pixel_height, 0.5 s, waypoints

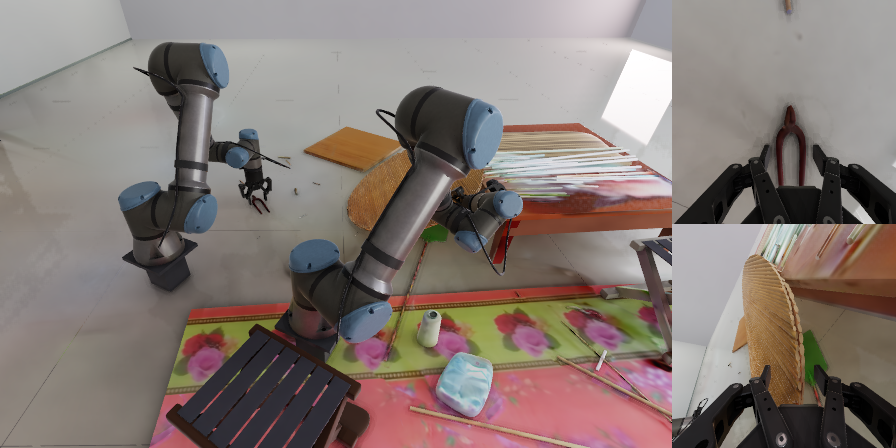R 421 721 1062, -10 58 81, 56 71 -43, 68. L -350 894 1367, 0 100 -1, 87 1 49, 67. Camera 908, 0 60 80, 100 0 0

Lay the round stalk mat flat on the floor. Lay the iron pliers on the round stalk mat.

R454207174500499500461 L258201012500500500460
